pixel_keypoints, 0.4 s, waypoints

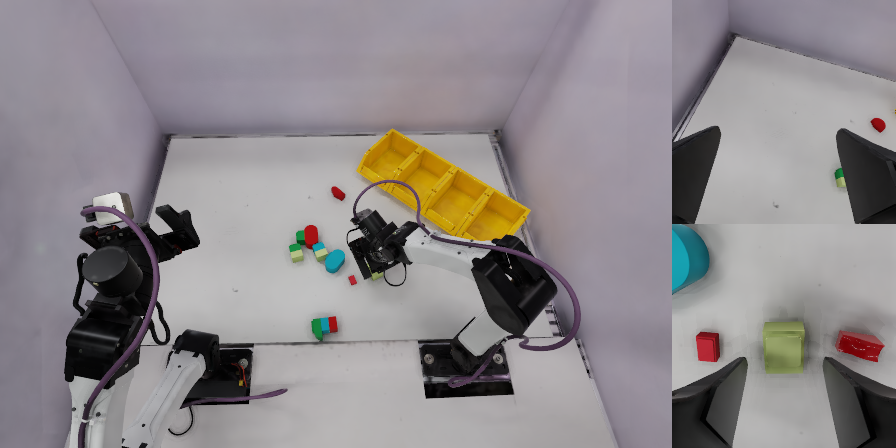R 105 114 996, -18 17 97, 89 -39 24, 60. L -325 -6 679, -18 -77 61, 96 -26 -5, 95. Camera 947, 0 -51 -86

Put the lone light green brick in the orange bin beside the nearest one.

R552559511527572511549556509 L317579500
